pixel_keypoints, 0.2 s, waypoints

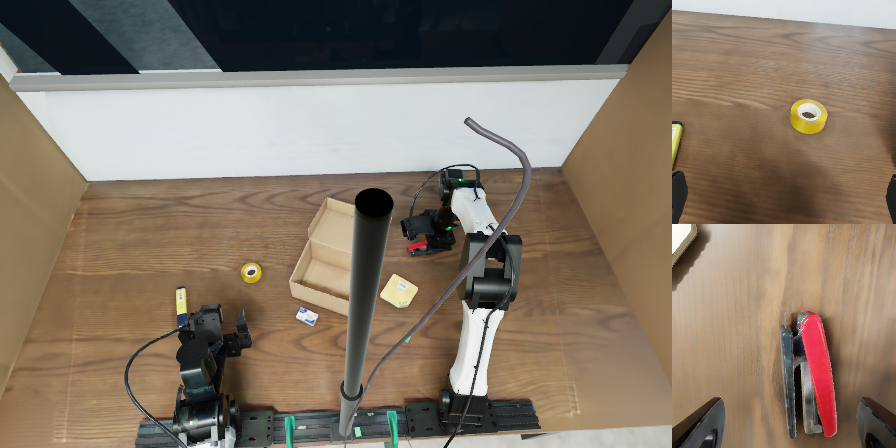R 253 50 1091, -20 50 84, -12 -86 49, 66. L -260 210 886, -8 -57 82, 99 -11 2, 93. Camera 1008, 1 -56 -83

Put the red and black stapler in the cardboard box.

R609486520596539518587504515 L376705500
